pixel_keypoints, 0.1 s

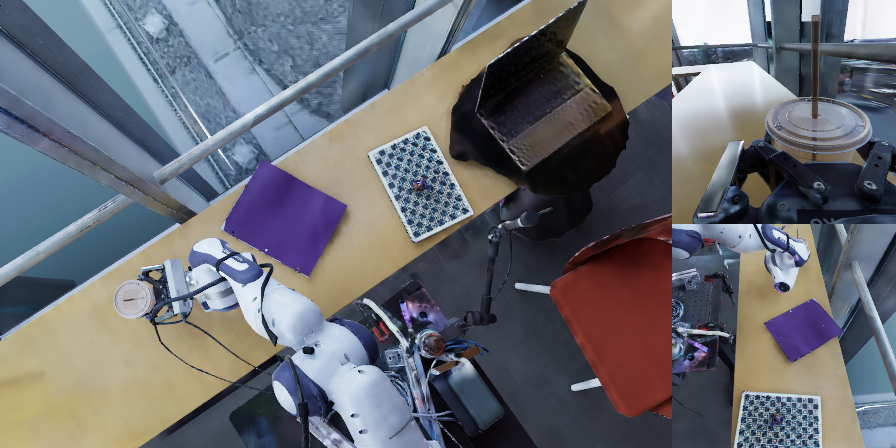R -535 201 1315, -96 26 6, -25 -95 16, 87. Camera 1430, 1 -15 -99

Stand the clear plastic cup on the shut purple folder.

R340596486299646481292581481
